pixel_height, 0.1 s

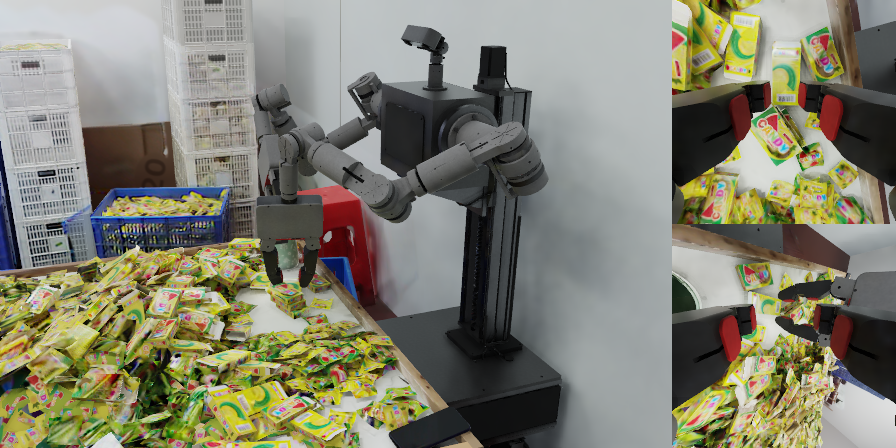R -155 715 1897, 21 72 -66, 20 -69 -69, 106. L -130 829 1793, -2 95 30, 100 1 4, 57. Camera 883, 0 34 94, 100 0 0

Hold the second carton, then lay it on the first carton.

R283231169499500500499 L291282050501501499515
